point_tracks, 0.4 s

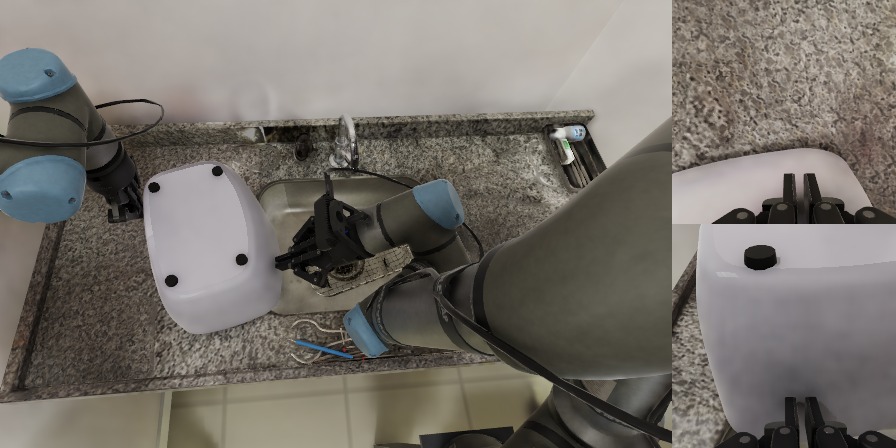R -95 70 728, -83 31 46, -7 -88 46, 9. L -357 -24 728, -6 46 89, -14 -88 45, 8. Camera 760, 5 -46 -89
0: (339.2, 243.5, 0.672)
1: (283.9, 269.9, 0.721)
2: (283.7, 255.2, 0.734)
10: (109.6, 172.5, 0.622)
11: (139.5, 203.8, 0.734)
12: (138.3, 217.4, 0.722)

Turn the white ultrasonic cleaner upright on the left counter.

0: (335.2, 252.5, 0.663)
1: (279.6, 279.7, 0.711)
2: (279.2, 264.5, 0.724)
10: (120.6, 159.7, 0.635)
11: (150.2, 192.5, 0.748)
12: (146.3, 206.0, 0.734)
